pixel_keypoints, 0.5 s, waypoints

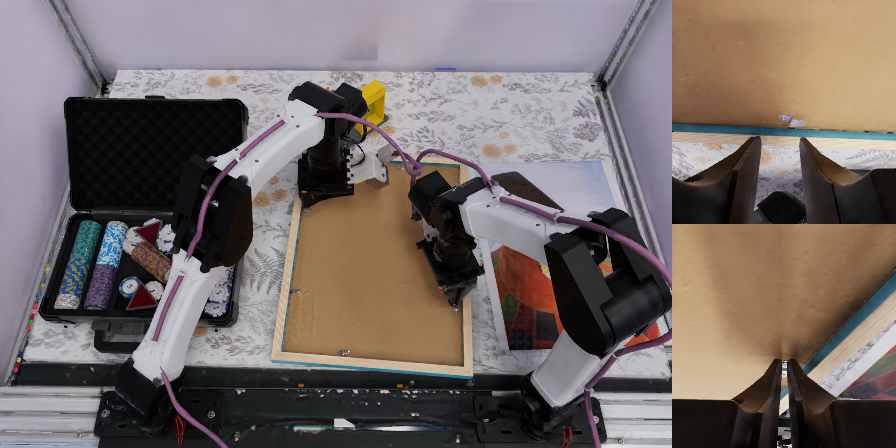R 204 126 966, 6 50 86, 95 -29 10, 7. L -49 -54 1051, 5 51 86, 2 86 -51, 29. Camera 929, -2 -51 -86

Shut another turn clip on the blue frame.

R626563498612613497622608496 L467413509473488504473453509
